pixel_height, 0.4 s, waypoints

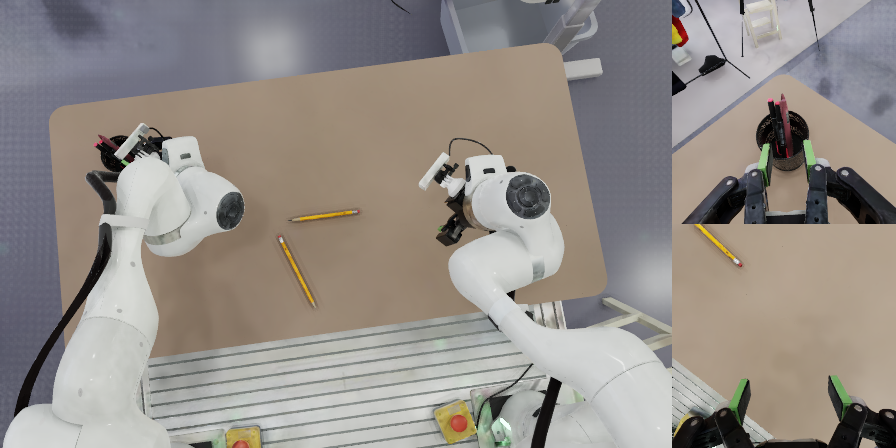R 240 1328 242, -14 98 10, 60 0 80, 80. L -414 1345 363, -68 58 44, 55 1 84, 32. Camera 1494, 0 99 16, 100 0 0

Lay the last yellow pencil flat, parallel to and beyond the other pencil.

R456213166500500500501 L198203113470520472501
